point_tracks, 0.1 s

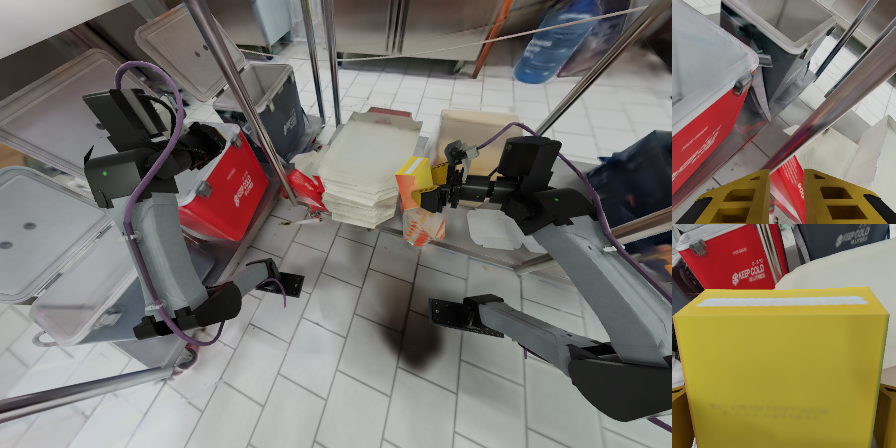R 219 -102 476, -79 -22 57, 56 -63 54, 88. L -302 -207 467, -1 -57 82, 85 -44 -29, 14. Camera 716, -10 -47 -88
0: (480.7, 189.1, 0.408)
1: (415.3, 195.5, 0.447)
2: (428.6, 173.5, 0.506)
10: (182.7, 153.2, 0.369)
11: (219.1, 136.7, 0.462)
12: (209.8, 144.5, 0.472)

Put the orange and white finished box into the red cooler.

0: (477.5, 189.8, 0.398)
1: (411.7, 196.0, 0.427)
2: (423.2, 170.4, 0.483)
10: (192.1, 154.5, 0.375)
11: (233.3, 135.0, 0.460)
12: (224.0, 144.6, 0.478)
